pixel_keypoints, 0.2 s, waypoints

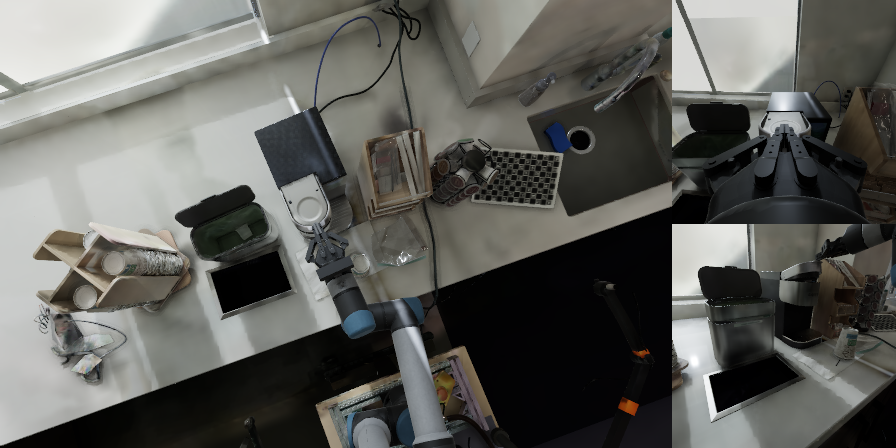R -50 16 1155, -39 -83 40, 91 -40 5, 1. Camera 1531, 0 -11 -99

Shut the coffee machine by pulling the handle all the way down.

R501571518481514512486511511
